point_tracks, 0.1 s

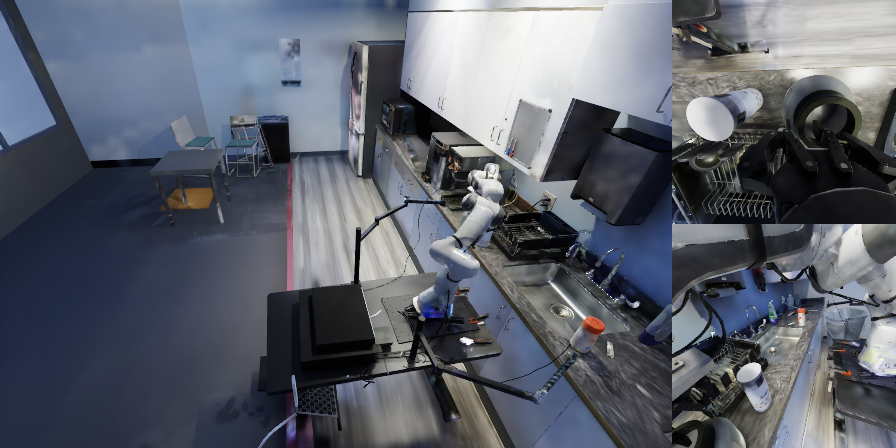R 984 -76 2119, 0 87 49, -6 -49 87, 43. Camera 1280, 0 -83 -56
0: (484.3, 196.8, 2.061)
1: (482.4, 215.0, 2.091)
2: (478.0, 210.8, 2.147)

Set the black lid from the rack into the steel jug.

0: (488.9, 193.2, 2.028)
1: (486.9, 211.9, 2.056)
2: (482.3, 207.8, 2.113)
